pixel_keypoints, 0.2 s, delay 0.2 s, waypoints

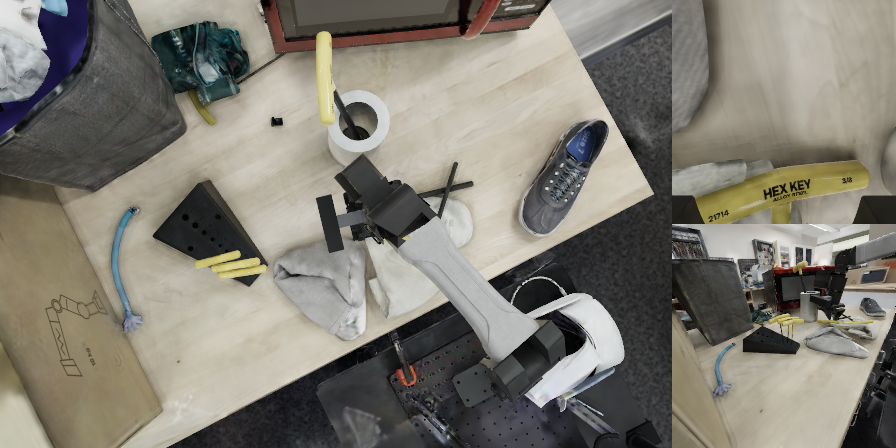R 107 -39 869, -8 -7 99, -23 -97 -9, 33. Camera 896, 0 -4 -100

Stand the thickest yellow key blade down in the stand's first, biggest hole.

R572472506557476503555461506
